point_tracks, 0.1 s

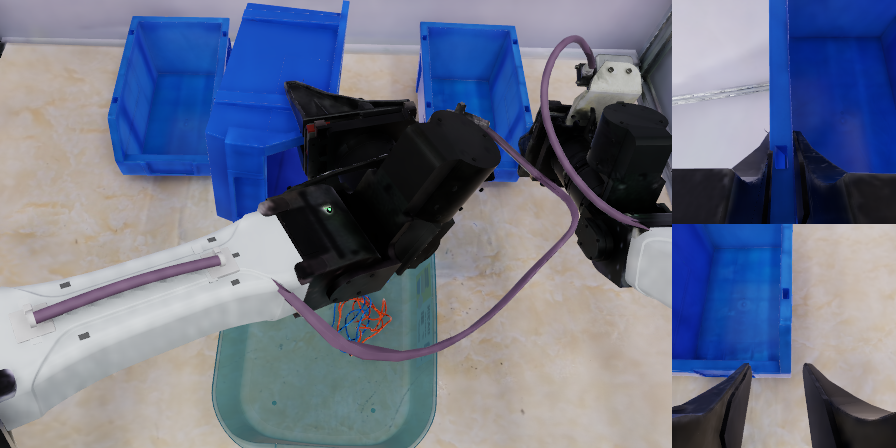R 270 -109 735, -3 -63 77, 100 4 8, 40. L -32 -122 538, -27 -77 57, -6 61 79, 11. Camera 725, 3 -49 -87
0: (574.4, 195.3, 0.642)
1: (519.3, 139.7, 0.733)
2: (563.5, 142.2, 0.737)
10: (336.4, 189.5, 0.469)
11: (302.0, 109.7, 0.550)
12: (302.3, 84.4, 0.525)

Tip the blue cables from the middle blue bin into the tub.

0: (574.3, 195.4, 0.642)
1: (519.2, 139.9, 0.733)
2: (563.5, 142.4, 0.737)
10: (330.4, 142.0, 0.475)
11: (317.7, 68.3, 0.558)
12: (312.5, 51.6, 0.543)
